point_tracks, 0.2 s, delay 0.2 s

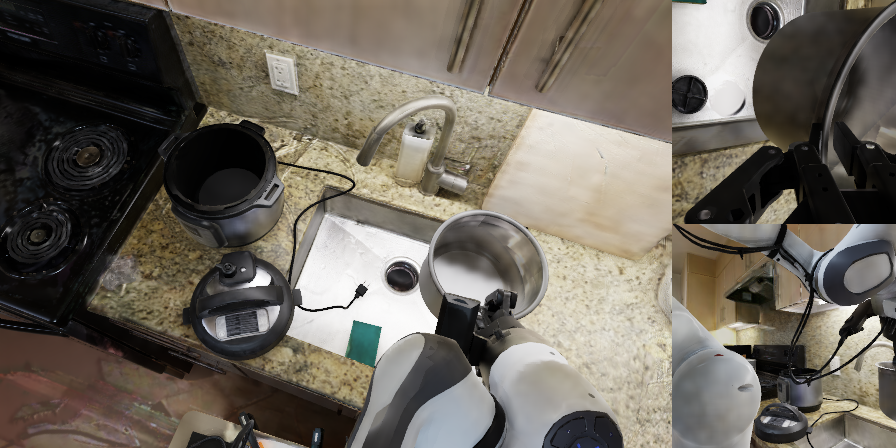R 231 144 691, 9 -12 99, 19 -97 -14, 10. Camera 1114, 0 -45 -89
0: (505.1, 346.0, 0.572)
1: (480.9, 324.6, 0.693)
2: (485.5, 306.6, 0.689)

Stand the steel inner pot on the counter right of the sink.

0: (575.2, 389.6, 0.590)
1: (552.0, 363.7, 0.707)
2: (558.0, 353.0, 0.704)
